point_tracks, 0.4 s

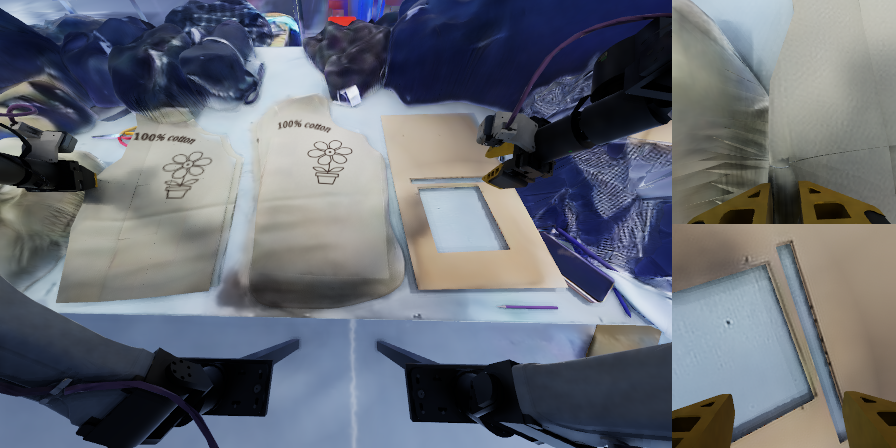R 323 -121 403, -25 11 96, 28 -94 18, 49. L -629 -110 487, -21 -8 97, 98 -3 21, 9. Camera 452, -1 -46 -89
0: (572.7, 134.1, 0.288)
1: (488.1, 180.8, 0.397)
2: (492.6, 151.5, 0.409)
10: (20.9, 171.7, 0.370)
11: (93.6, 180.5, 0.490)
12: (79.5, 180.3, 0.484)

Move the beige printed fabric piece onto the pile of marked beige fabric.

0: (572.8, 134.2, 0.288)
1: (488.1, 181.0, 0.397)
2: (492.7, 151.2, 0.409)
10: (31.2, 174.8, 0.383)
11: (98.6, 182.0, 0.502)
12: (89.2, 181.9, 0.498)
